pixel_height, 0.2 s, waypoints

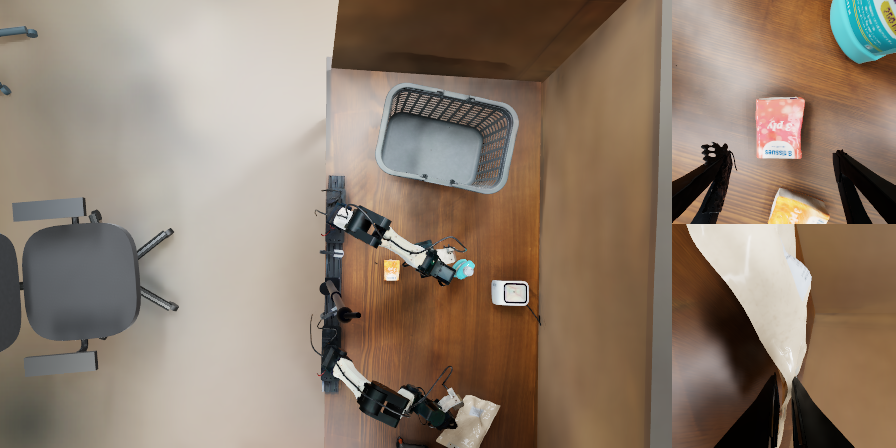R 479 1937 -687, 74 41 -54, 24 -90 -35, 10. L 382 1919 -85, 24 97 7, 25 1 -97, 82. Camera 2009, 3 100 2, 100 -3 0

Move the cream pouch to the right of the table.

R452421046501498502497 L427257091500500500499
